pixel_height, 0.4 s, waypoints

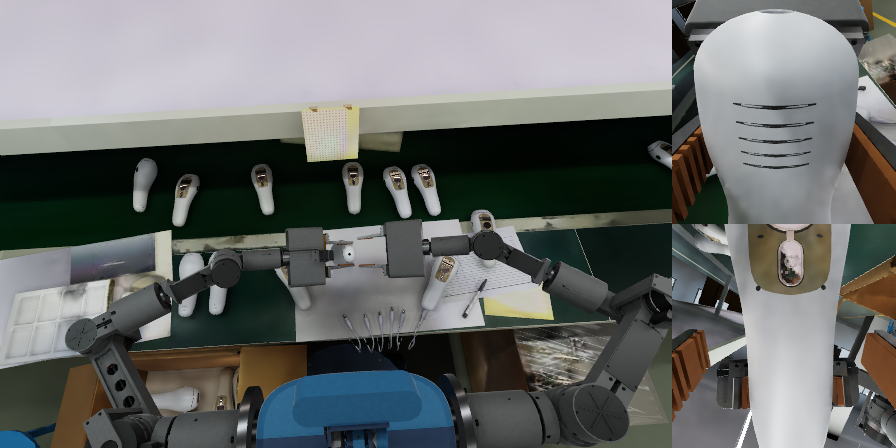R 50 884 373, -95 31 7, 6 38 -92, 63. L 12 862 358, 95 26 17, 5 39 -92, 47. Camera 1124, -2 89 46, 100 2 0

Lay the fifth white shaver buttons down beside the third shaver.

R365252241499499500499 L348255261502502501454
